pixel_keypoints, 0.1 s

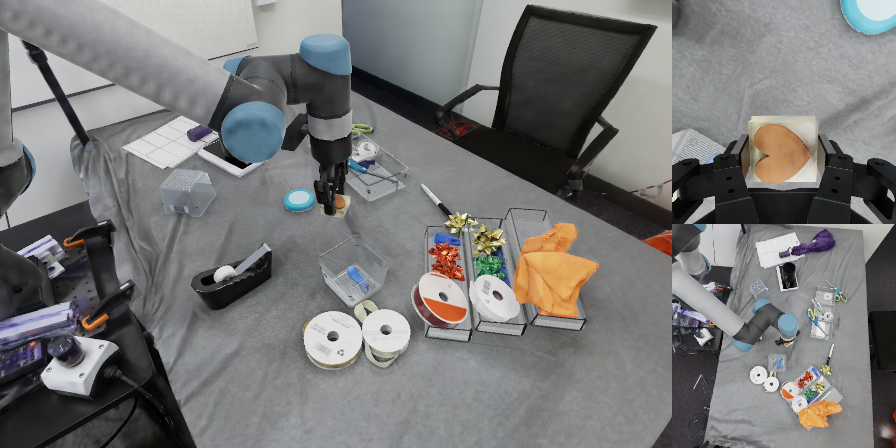R -3 -50 763, 4 74 68, 32 -65 69, 47. Camera 599, -4 -73 -68

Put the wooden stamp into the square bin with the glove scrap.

R516423378516512409518497377
